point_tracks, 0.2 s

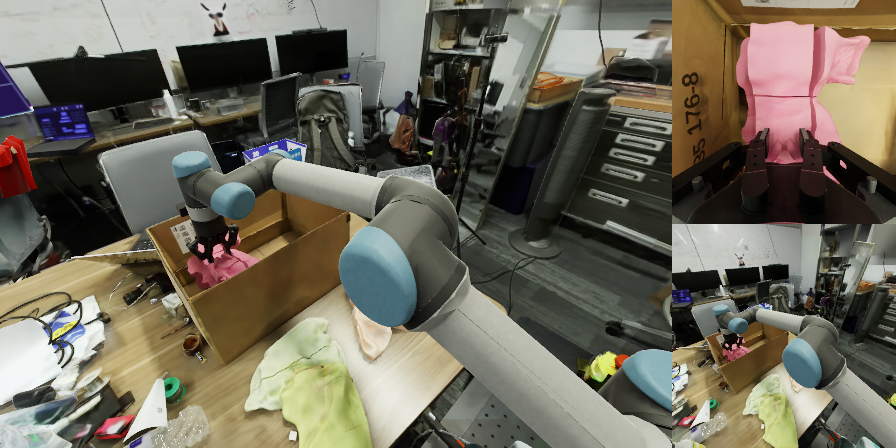R -321 92 825, -3 77 64, 74 -41 54, 33. Camera 738, -7 -80 -59
0: (209.5, 223.7, 0.749)
1: (210.6, 261.8, 0.811)
2: (228.6, 252.8, 0.839)

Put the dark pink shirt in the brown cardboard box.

0: (214.9, 244.4, 0.794)
1: (223.1, 277.2, 0.862)
2: (229.4, 273.6, 0.873)
